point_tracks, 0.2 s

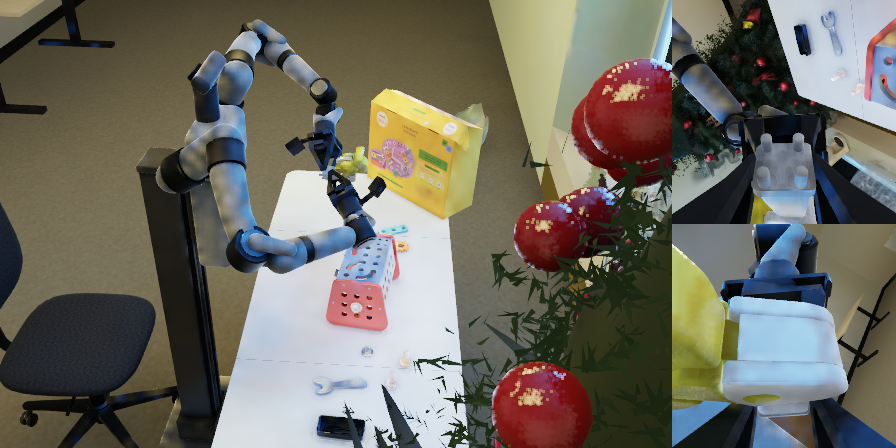R -5 -123 1821, -38 -78 50, 30 41 87, 32. L -26 -143 1836, 3 92 -39, 35 35 87, 35. Camera 1342, 0 -83 -56
0: (352.0, 212.5, 1.761)
1: (331.0, 172.2, 1.798)
2: (337.0, 181.5, 1.843)
10: (324.7, 130.2, 1.883)
11: (329.8, 174.1, 1.860)
12: (322.1, 165.3, 1.812)

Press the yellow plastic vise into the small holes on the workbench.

0: (359.9, 212.4, 1.742)
1: (337.5, 178.5, 1.801)
2: (340.6, 182.0, 1.818)
10: (326.4, 136.1, 1.883)
11: (333.4, 175.8, 1.838)
12: (329.8, 172.7, 1.821)
